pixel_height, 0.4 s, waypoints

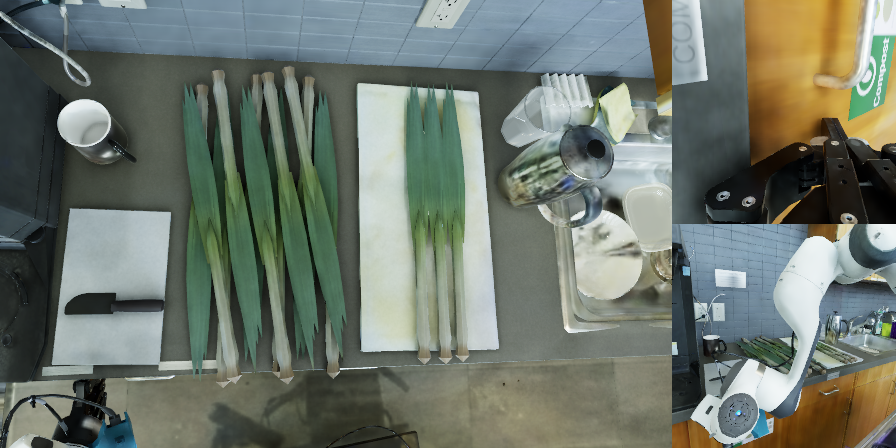R -313 978 -116, -1 71 71, 2 71 -71, 0. Camera 998, 14 97 18, 99 -14 0

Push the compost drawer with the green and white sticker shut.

R101379024500500500501
